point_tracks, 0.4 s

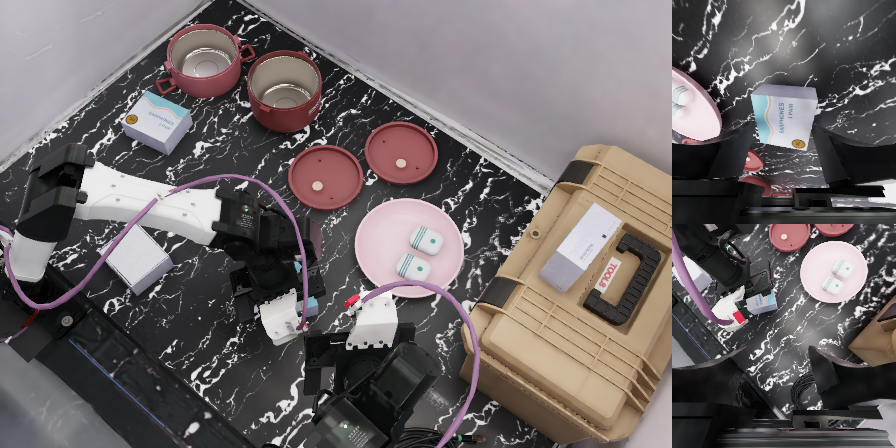R 20 187 964, -16 -44 89, 99 -5 15, 92. L -88 109 1147, 24 61 75, -93 36 0, 91. Camera 1131, 3 -45 -89
0: (366.3, 410.7, 0.858)
1: (311.2, 356.9, 0.956)
2: (387.7, 350.8, 0.973)
10: (262.1, 246.7, 1.056)
11: (254.1, 299.5, 1.147)
12: (315.0, 276.3, 1.147)

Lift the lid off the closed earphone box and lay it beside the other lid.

0: (366.3, 410.7, 0.858)
1: (311.0, 356.9, 0.956)
2: (387.8, 350.8, 0.973)
10: (276.1, 242.5, 1.071)
11: (255.3, 298.4, 1.150)
12: (317.4, 278.6, 1.168)
